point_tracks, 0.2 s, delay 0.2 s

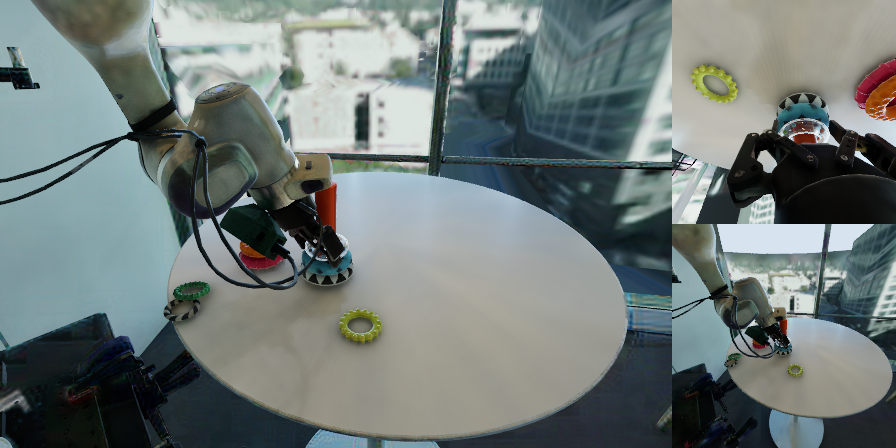R -28 59 680, 33 66 68, -68 -33 65, 88. Camera 420, -3 -88 -47
0: (295.4, 212.3, 0.599)
1: (340.7, 266.5, 0.645)
2: (303.6, 244.8, 0.715)

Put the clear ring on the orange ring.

0: (294.0, 211.1, 0.596)
1: (334.1, 262.2, 0.652)
2: (307.3, 246.6, 0.703)
